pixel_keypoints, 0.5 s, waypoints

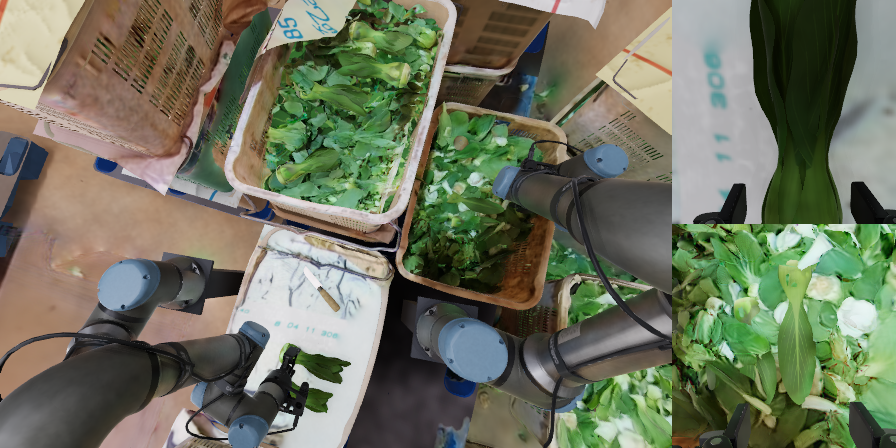R 567 -90 949, -7 13 99, 30 -94 15, 67. L -130 430 950, 22 -7 97, -24 96 13, 70. Camera 1543, -9 -18 -98

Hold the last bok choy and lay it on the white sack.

R724423389684465400689417404 L440731359454716377459675380
